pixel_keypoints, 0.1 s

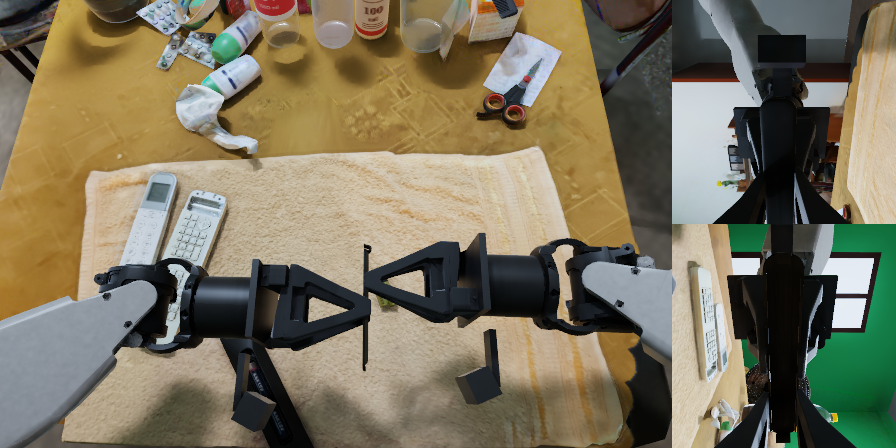R 39 54 433, -100 -2 6, -5 -36 -93, 17. L 20 80 424, 100 2 -6, 5 36 93, 17. Camera 584, -5 -36 -93

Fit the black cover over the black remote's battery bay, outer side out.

R670591500540595517541575480 L394623500522633495521623505
